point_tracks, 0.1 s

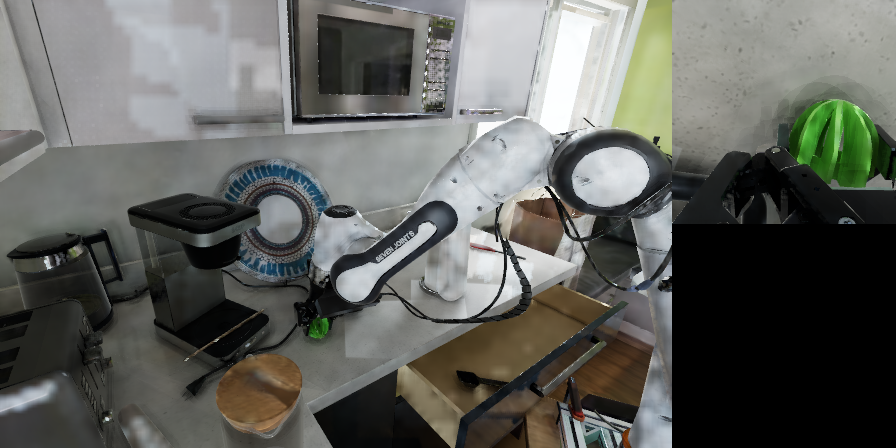R -47 267 833, -17 86 48, -88 8 -46, 60. Camera 568, 0 -93 -36
0: (324.6, 292.7, 0.776)
1: (331.3, 324.8, 0.852)
2: (303.0, 332.0, 0.815)

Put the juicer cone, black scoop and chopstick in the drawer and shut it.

0: (325.1, 290.8, 0.773)
1: (325.0, 325.0, 0.840)
2: (310.6, 328.6, 0.821)
